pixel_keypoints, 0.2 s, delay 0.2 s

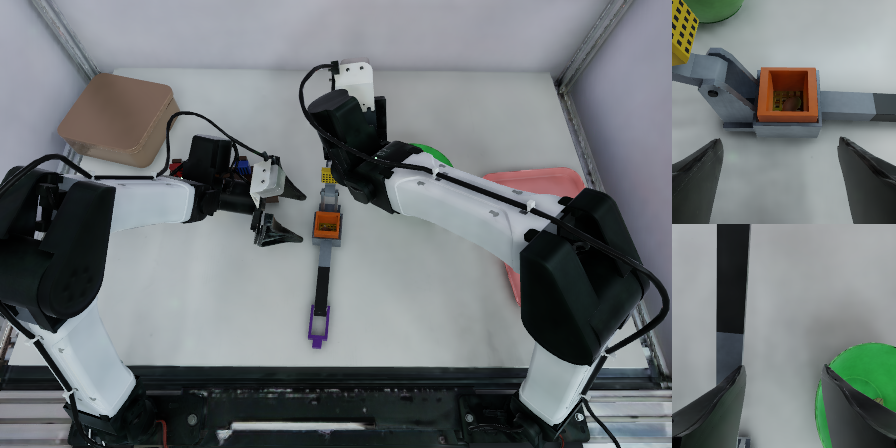R 37 -166 702, 6 -63 77, 99 -5 -12, 50. L -69 -16 737, 96 15 24, -3 90 -43, 84. Camera 715, 2 -44 -90

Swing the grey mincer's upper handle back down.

R493393512480328486516332496 L400473501462531490469454496
